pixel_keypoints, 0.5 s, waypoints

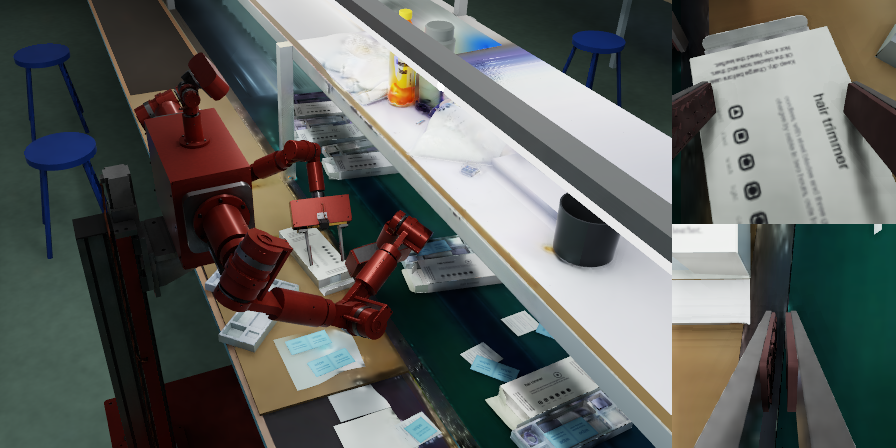R 83 147 1988, -20 52 83, 89 -26 38, 5. L -26 96 2015, 13 99 -9, -98 12 -17, 80. Camera 1267, 0 -83 -56

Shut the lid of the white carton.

R536555504521583506527580504 L485488500474555500507549500
